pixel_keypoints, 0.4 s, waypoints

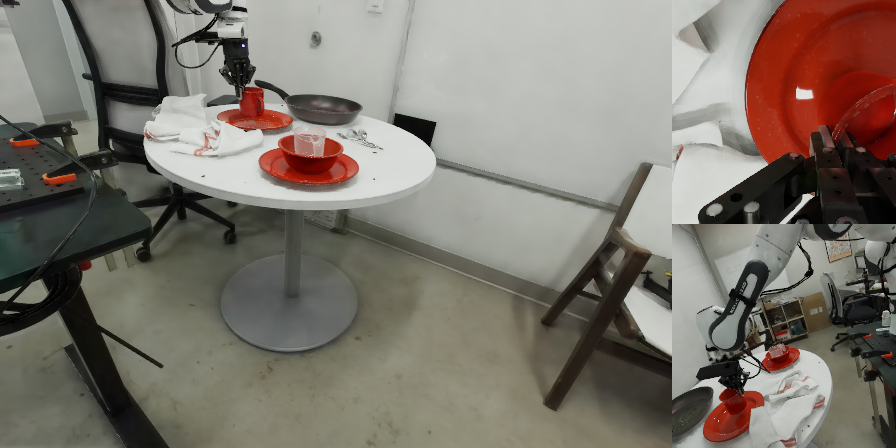R -308 -417 1064, -5 83 55, 63 -40 66, 4. Camera 341, 11 -85 -52

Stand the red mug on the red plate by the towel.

R403248505405309508409309502
